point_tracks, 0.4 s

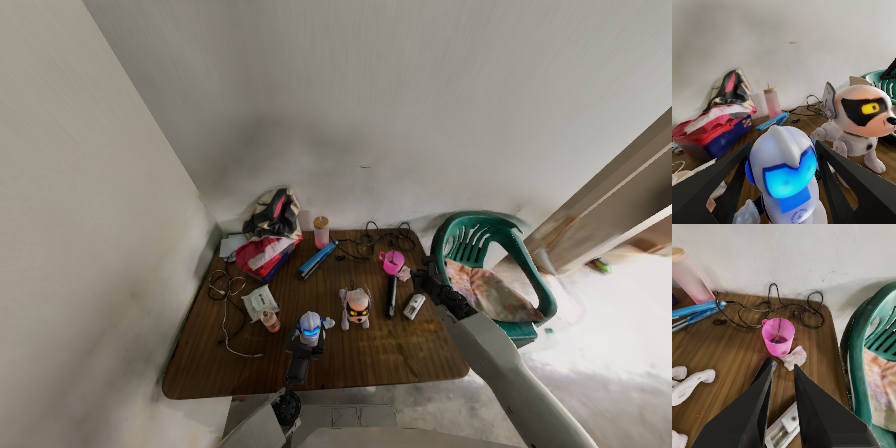R 307 187 772, -14 -24 96, 99 -12 12, 25. L -85 328 654, 21 -76 62, 96 27 0, 74. Base. Camera 865, 1 -69 -73
0: (434.0, 289.3, 0.657)
1: (409.4, 272.9, 0.769)
2: (420.4, 271.1, 0.774)
10: (298.4, 367.4, 0.580)
11: (324.1, 327.4, 0.654)
12: (296.5, 319.7, 0.654)
base: (0.000, 0.000, 0.000)

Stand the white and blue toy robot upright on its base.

0: (434.0, 289.3, 0.657)
1: (409.3, 272.9, 0.769)
2: (420.5, 271.1, 0.775)
10: (299.0, 368.7, 0.587)
11: (322.5, 328.4, 0.660)
12: (299.2, 321.8, 0.659)
